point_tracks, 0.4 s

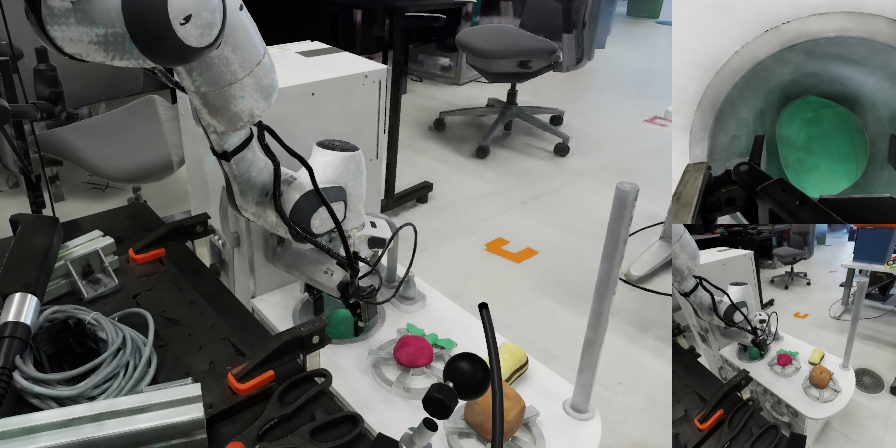R 5 181 1089, 0 88 48, -78 -30 55, 87. Camera 663, 0 -87 -49
0: (338.8, 268.5, 1.031)
1: (362.8, 336.6, 1.060)
2: (315.9, 313.3, 1.119)

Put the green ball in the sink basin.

0: (329.8, 227.5, 0.950)
1: (357.8, 301.3, 0.981)
2: (311.1, 275.9, 1.046)
